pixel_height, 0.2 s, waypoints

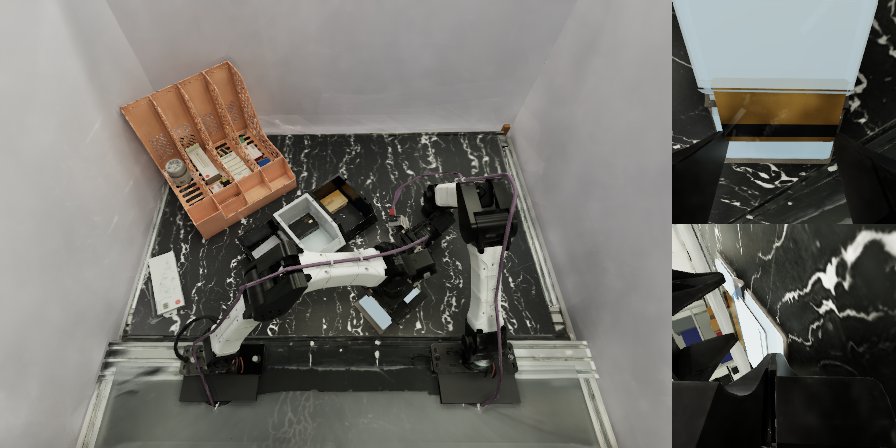R 172 949 410, -70 51 -50, 40 86 32, 0. L 107 935 316, 15 98 13, 65 0 -76, 85. Camera 962, -2 86 51, 100 2 0

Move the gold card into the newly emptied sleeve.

R405272008504498499500 L386301026500500500495
